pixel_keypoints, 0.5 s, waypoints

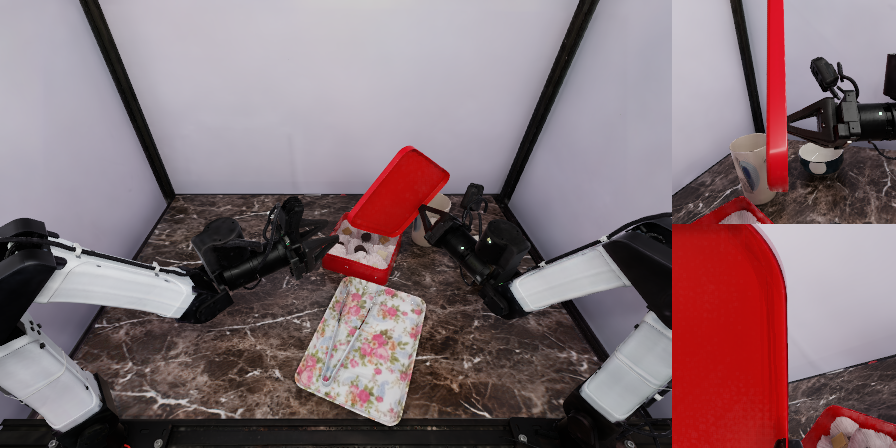R 196 -30 710, -48 -65 59, 66 17 73, 2. L -17 16 599, 88 -38 29, 47 66 -58, 41. Camera 658, 0 -76 -65

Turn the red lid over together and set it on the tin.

R627536500587478503589481497 L456536535520511534506484527
